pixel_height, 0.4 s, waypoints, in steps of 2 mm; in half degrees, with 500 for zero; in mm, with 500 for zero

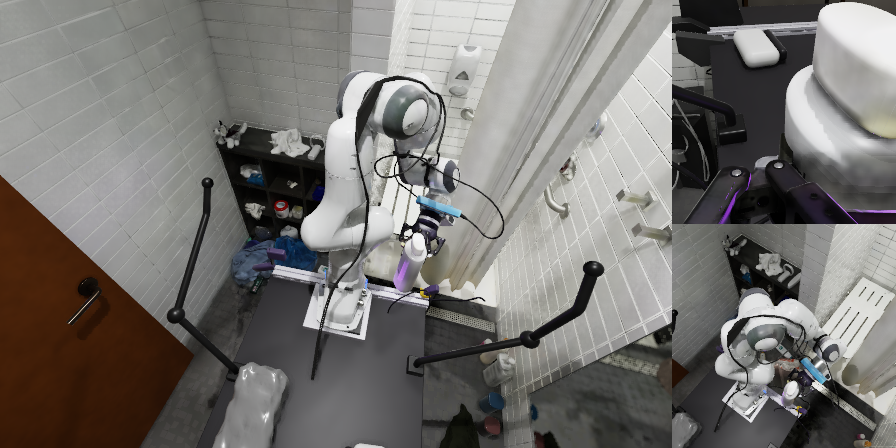R 244 771 538, -45 34 -82, -88 -3 47, 65. Camera 1424, 0 75 66, 100 0 0

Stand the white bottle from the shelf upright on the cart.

R410289363490557499460
